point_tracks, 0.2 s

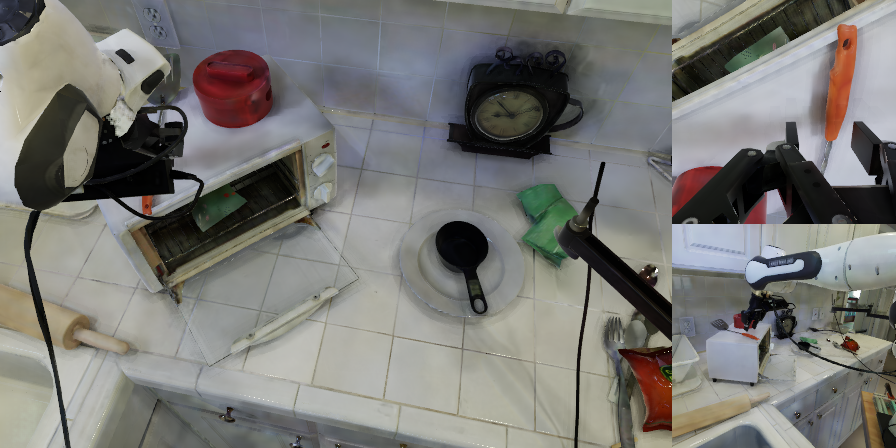R -260 -90 724, 0 21 98, -100 8 -2, 45. Camera 792, -2 -56 -83
0: (116.3, 126.2, 0.606)
1: (174.7, 158.3, 0.724)
2: (128.5, 162.1, 0.723)

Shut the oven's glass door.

0: (148.8, 129.6, 0.586)
1: (201.9, 163.7, 0.704)
2: (153.6, 168.1, 0.701)
